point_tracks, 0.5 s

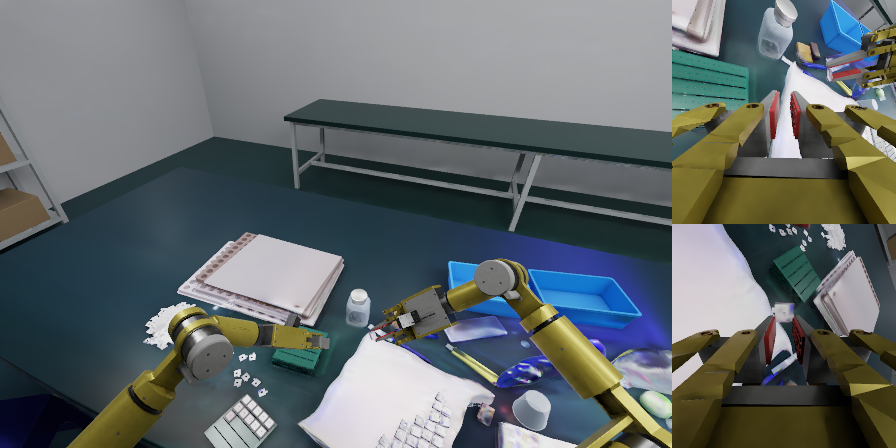R 113 278 818, -65 51 57, -33 -86 39, 19. L -36 289 776, 58 35 73, 81 -20 -55, 12. Base. Camera 809, 0 -83 -55
0: (417.2, 316.9, 0.750)
1: (383.0, 340.3, 0.811)
2: (377.2, 325.4, 0.826)
10: (286.5, 338.9, 0.689)
11: (326.3, 343.2, 0.767)
12: (315.8, 343.1, 0.785)
base: (0.000, 0.000, 0.000)

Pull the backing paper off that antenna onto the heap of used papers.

0: (392.4, 314.3, 0.775)
1: (352.8, 324.4, 0.838)
2: (352.1, 314.5, 0.848)
10: (305.3, 333.9, 0.717)
11: (343.7, 334.2, 0.795)
12: (332.8, 335.1, 0.815)
